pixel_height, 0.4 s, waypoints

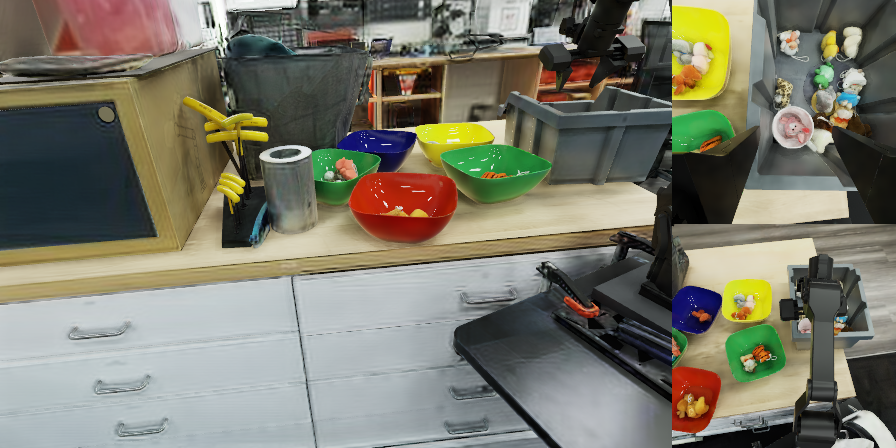R 521 167 874, 5 91 41, 100 -5 0, 67. Camera 387, -3 48 87, 100 6 0

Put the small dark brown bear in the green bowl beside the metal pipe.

R611091203489509497499
